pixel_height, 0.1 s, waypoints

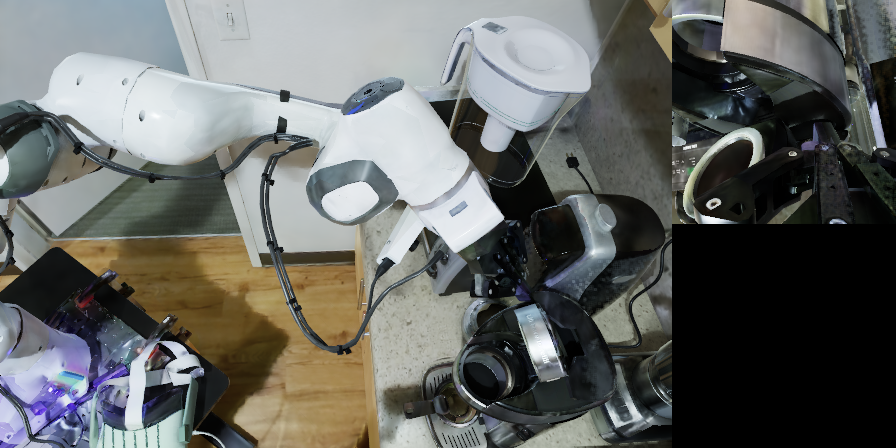R 252 579 258, 63 69 -35, 49 -1 87, 0. Camera 937, 0 84 54, 100 0 0

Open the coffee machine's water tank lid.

R556281392494500490499
